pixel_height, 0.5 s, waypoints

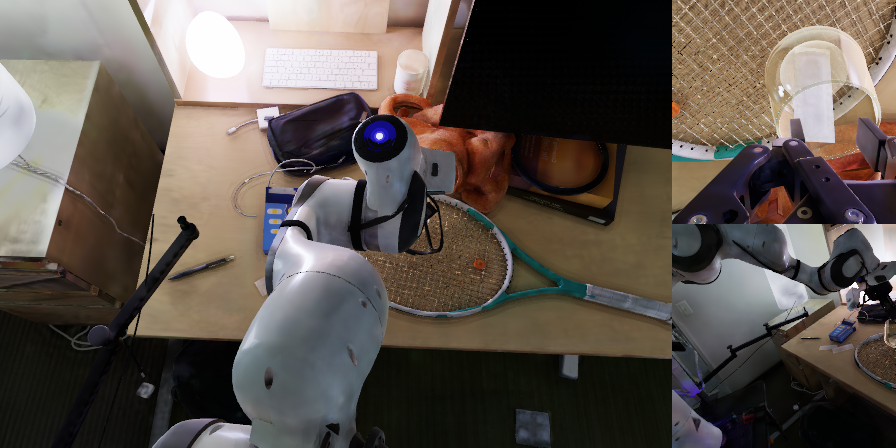R 141 840 419, 25 94 21, -61 -1 79, 44. Camera 967, 0 92 40, 100 0 0

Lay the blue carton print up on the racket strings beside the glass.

R406193162496492501498
